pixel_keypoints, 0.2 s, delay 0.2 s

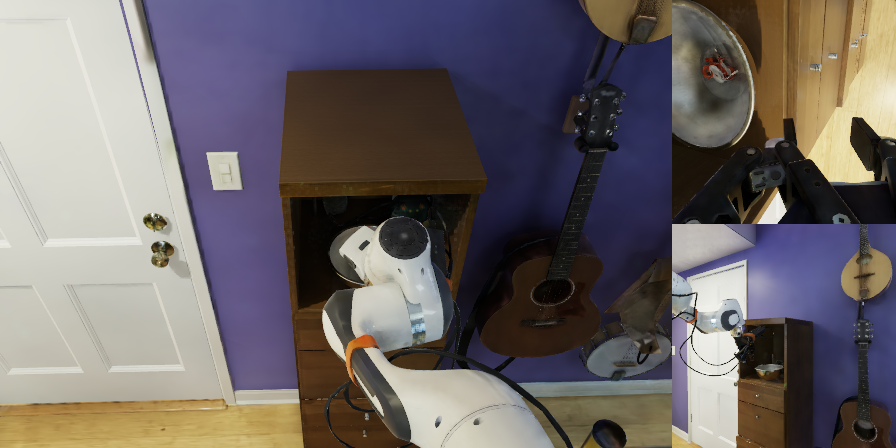R 81 149 1077, -3 39 92, 4 92 -38, 45. Camera 1199, 0 -74 -68

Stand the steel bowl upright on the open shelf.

R549599481542596484544650483
